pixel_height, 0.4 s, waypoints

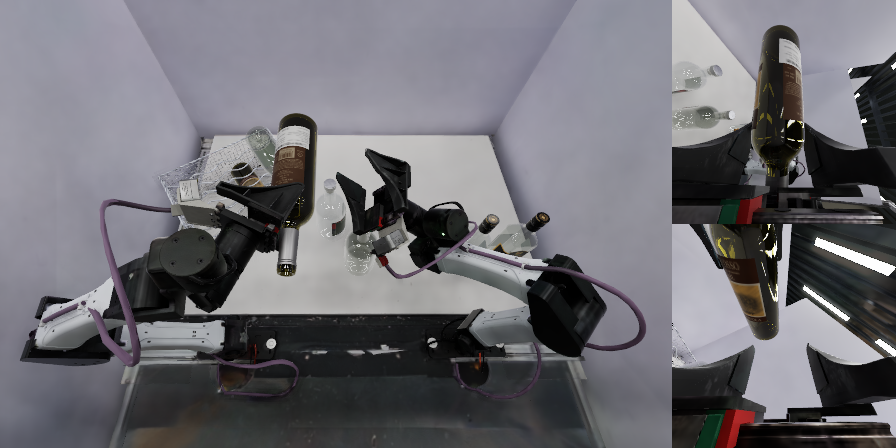R 37 426 357, -81 -58 9, 58 -81 -7, 84. L -74 402 275, 36 6 93, 23 -97 -3, 75. Camera 853, 0 87 50, 100 0 0

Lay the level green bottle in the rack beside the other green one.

R368155395483517494500 L287209413497492513459
